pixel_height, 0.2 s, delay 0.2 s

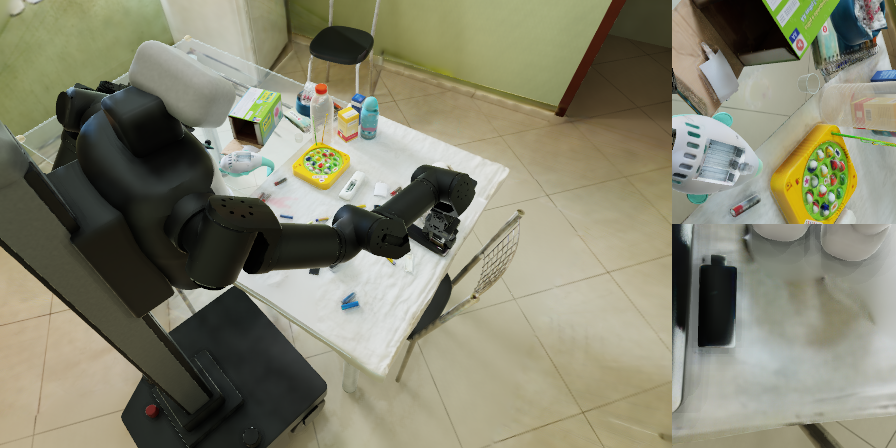R 318 1059 740, 13 96 24, 79 5 -61, 42. L -455 880 1052, 75 60 28, 36 -2 -93, 18. Camera 1090, 1 80 60, 100 -1 0

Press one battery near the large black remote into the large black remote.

R439239039500500499458 L190127209500500500499
